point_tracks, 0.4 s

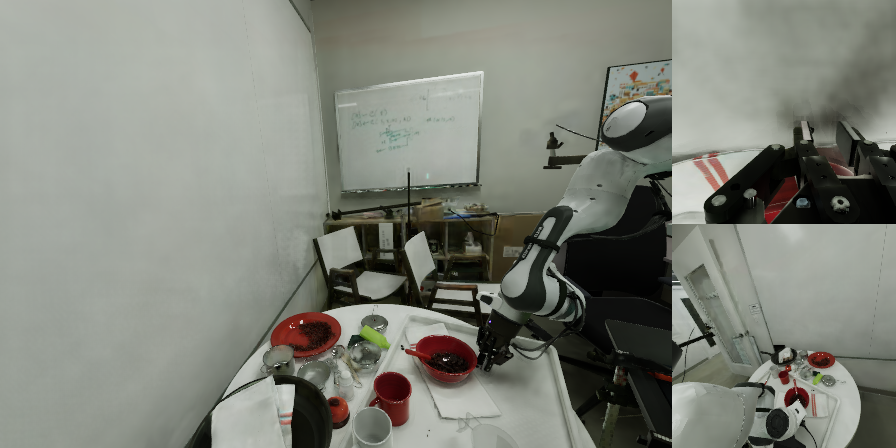R 424 406 775, -35 92 17, -1 18 -98, 24. Camera 632, -8 -97 -24
0: (501.0, 328.6, 0.754)
1: (478.2, 358.7, 0.796)
2: (486.4, 369.4, 0.753)

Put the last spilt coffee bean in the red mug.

0: (497.6, 329.3, 0.759)
1: (473.5, 357.4, 0.806)
2: (481.2, 368.5, 0.763)
